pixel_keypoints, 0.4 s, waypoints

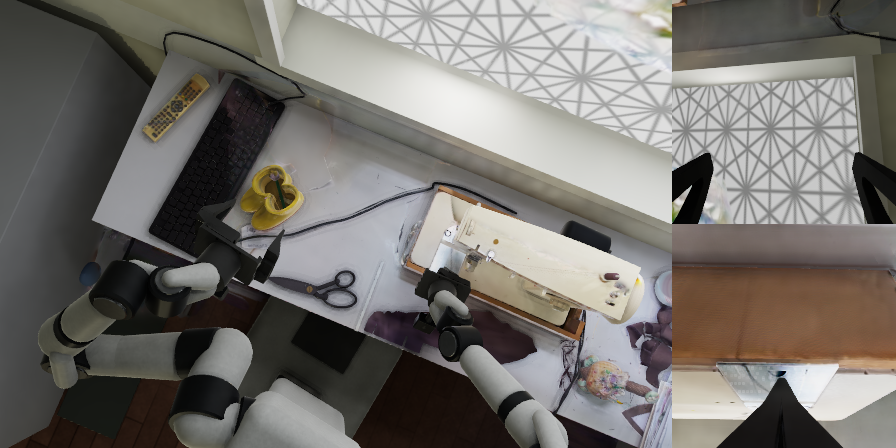R 239 105 1257, 20 -40 90, -92 -39 3, 0. L -129 -5 903, 41 -60 68, -85 -53 4, 89. Camera 1349, 1 -9 -100

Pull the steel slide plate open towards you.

R607604504613566504605561504 L378569500393470500448522500
